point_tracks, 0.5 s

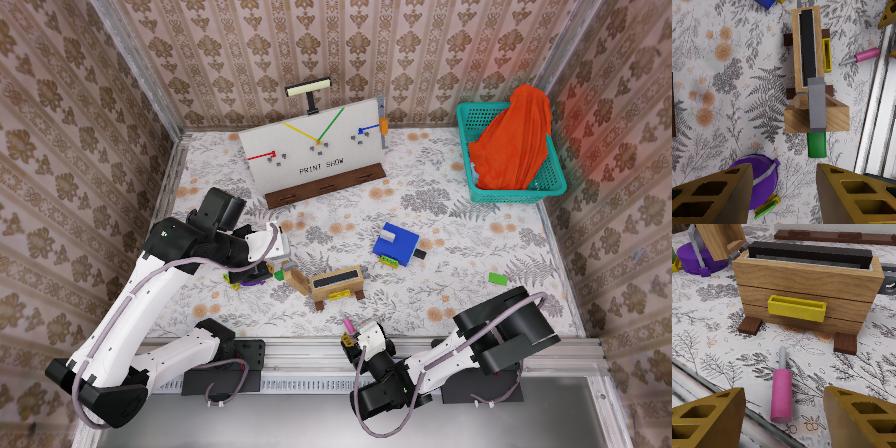R 49 256 887, -46 -50 73, 86 -45 23, 44. L -146 76 782, 46 23 86, 23 90 -36, 35. Camera 949, -3 -49 -87
0: (384.3, 370.5, 0.799)
1: (345.0, 337.9, 0.879)
2: (367.7, 323.9, 0.894)
10: (226.8, 250.5, 0.679)
11: (269.2, 272.5, 0.772)
12: (265.1, 248.2, 0.792)

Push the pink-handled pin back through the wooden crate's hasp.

0: (384.4, 370.5, 0.799)
1: (345.0, 337.9, 0.879)
2: (367.7, 323.9, 0.894)
10: (223.6, 262.1, 0.699)
11: (267.0, 285.9, 0.784)
12: (262.9, 262.4, 0.810)
